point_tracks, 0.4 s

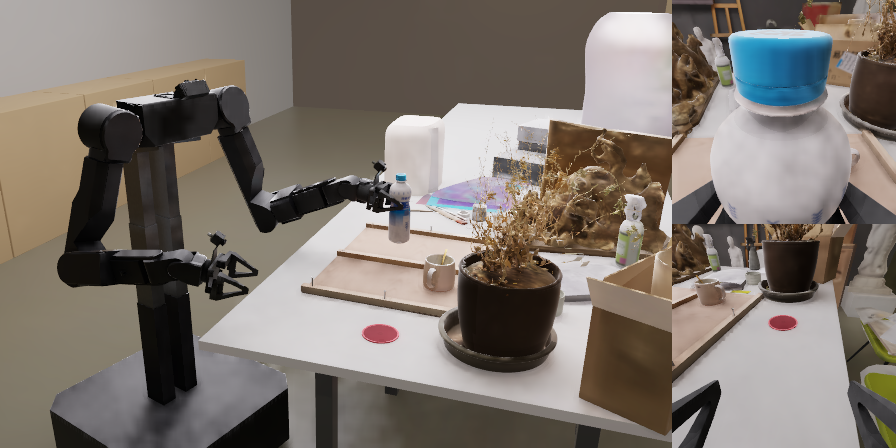R -210 137 1543, 97 23 -3, -10 34 -93, 100. L 193 -60 1860, 90 30 -33, -42 31 -85, 54. Base. Camera 787, 0 -94 -34
0: (200.2, 269.4, 1.546)
1: (254.1, 270.7, 1.599)
2: (242.5, 291.7, 1.487)
10: (364.8, 191.7, 1.899)
11: (398.3, 207.0, 1.829)
12: (406.6, 199.7, 1.891)
base: (0.000, 0.000, 0.000)

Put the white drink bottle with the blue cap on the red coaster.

0: (200.3, 269.4, 1.546)
1: (254.1, 270.7, 1.599)
2: (242.5, 291.7, 1.487)
10: (356.6, 193.9, 1.876)
11: (390.1, 208.5, 1.811)
12: (395.3, 205.4, 1.838)
